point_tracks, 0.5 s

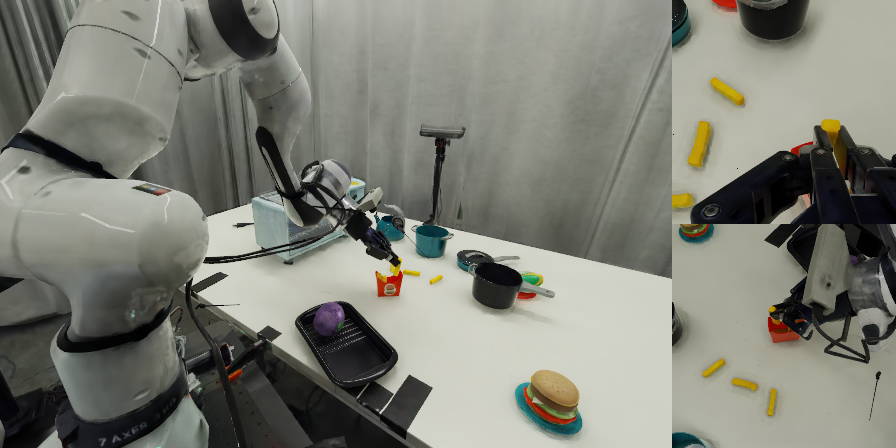R 161 100 838, 74 67 1, -29 32 -90, 10. Camera 513, -1 -93 -37
0: (362.6, 231.0, 0.838)
1: (395.8, 258.4, 0.852)
2: (394.6, 263.2, 0.825)

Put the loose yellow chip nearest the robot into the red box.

0: (363.0, 238.5, 0.850)
1: (395.4, 266.2, 0.861)
2: (394.6, 269.5, 0.843)
